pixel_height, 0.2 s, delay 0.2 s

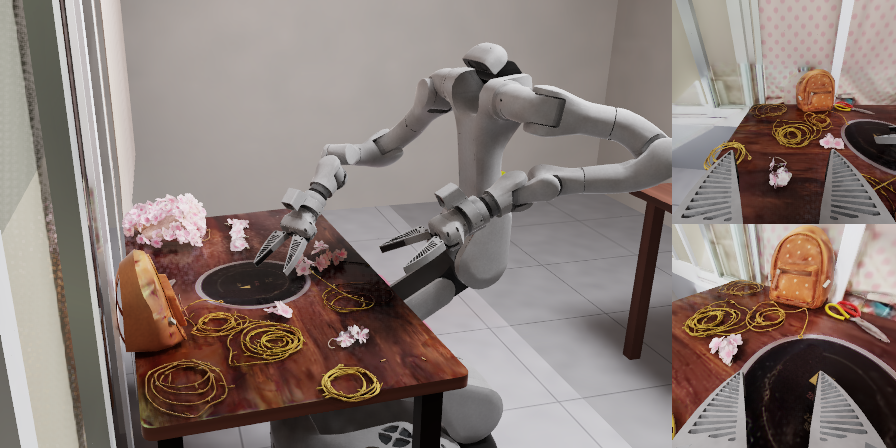R -171 755 1741, -48 60 -64, -79 2 61, 93. L 137 631 1500, -87 39 -32, -34 0 94, 119. Camera 821, 0 34 94, 100 0 0

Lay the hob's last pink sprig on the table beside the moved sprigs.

R282281074495473506501 L396258190500500500499
